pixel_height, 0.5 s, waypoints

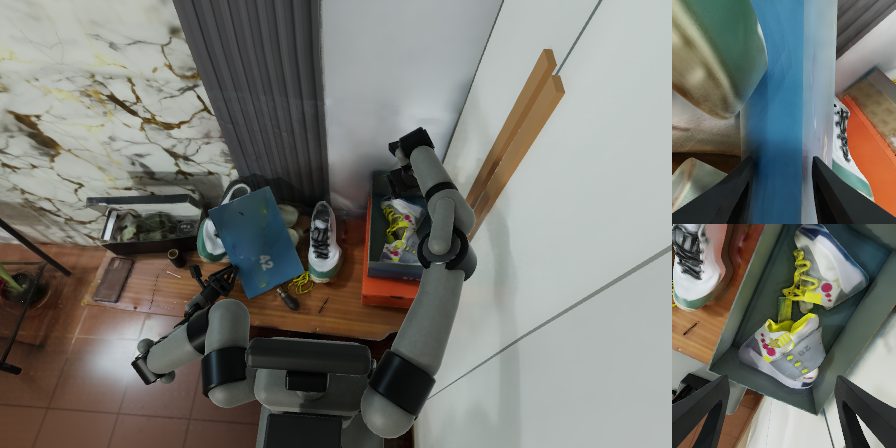R 200 915 622, -6 99 13, 93 1 36, 66. L -331 1262 541, 56 4 83, 58 -73 -36, 37. Camera 1346, 1 87 49, 100 -1 0

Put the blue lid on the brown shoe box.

R404192431500500500501 L236264085500500500501
